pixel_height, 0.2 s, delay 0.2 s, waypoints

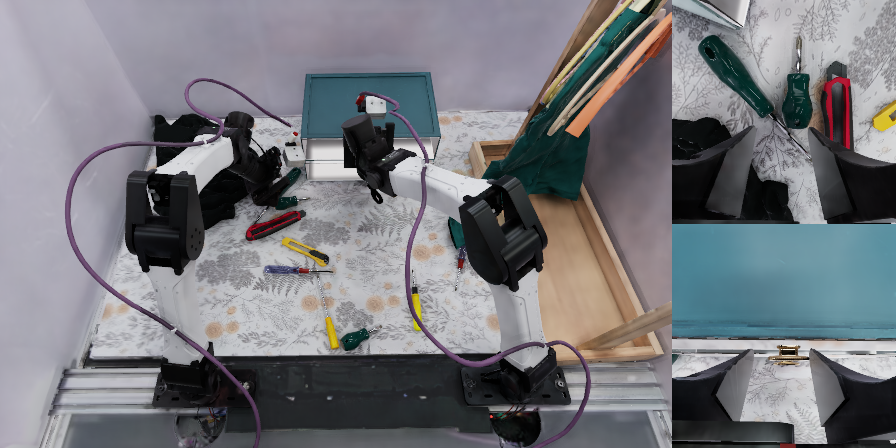R 53 726 643, 1 48 88, 100 0 -1, 61. L -182 800 580, 48 85 21, 33 4 -94, 54. Camera 853, -3 85 52, 100 3 0

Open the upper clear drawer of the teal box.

R367151127501499500501 L282194056496502497493
